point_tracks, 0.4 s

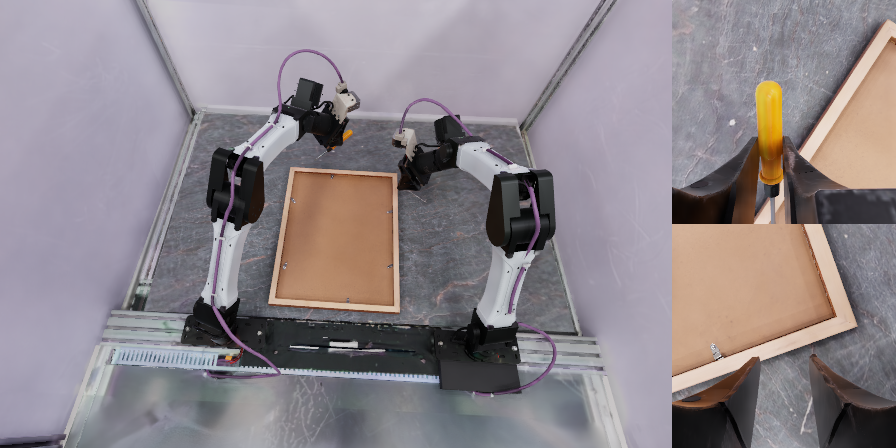R 189 -125 1017, -68 11 73, 41 -76 50, 36. L 10 -248 1032, 65 -6 75, 50 78 -38, 16. Camera 910, 1 -48 -88
0: (438.7, 171.5, 0.930)
1: (398.6, 187.5, 1.003)
2: (404.8, 173.8, 1.031)
10: (310.1, 133.5, 0.941)
11: (342.4, 143.3, 1.025)
12: (336.2, 134.9, 1.038)

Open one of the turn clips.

0: (437.8, 186.5, 0.840)
1: (398.3, 201.0, 0.931)
2: (409.6, 187.8, 0.955)
10: (315.4, 142.9, 1.019)
11: (346.4, 154.6, 1.094)
12: (344.2, 149.9, 1.104)
